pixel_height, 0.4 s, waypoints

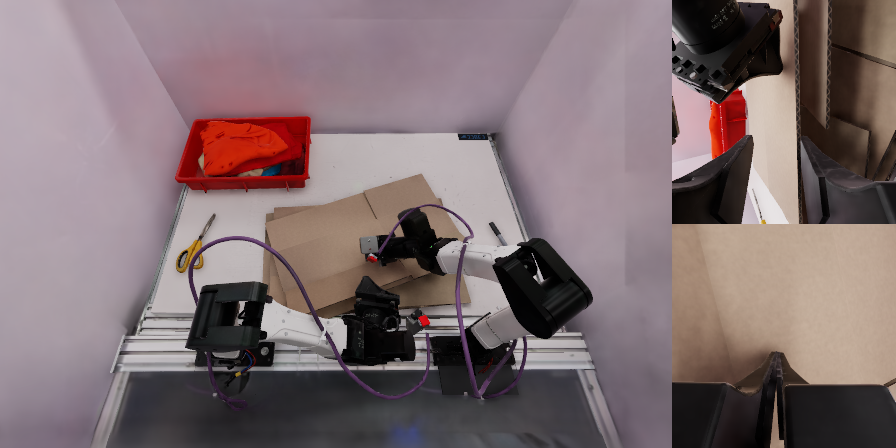R 76 811 391, -81 55 20, -9 -45 89, 0. L 65 758 261, 28 39 88, 13 89 -43, 40. Camera 855, -2 86 51, 100 2 0

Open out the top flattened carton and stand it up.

R370254037495500499500 L380284097499499499500
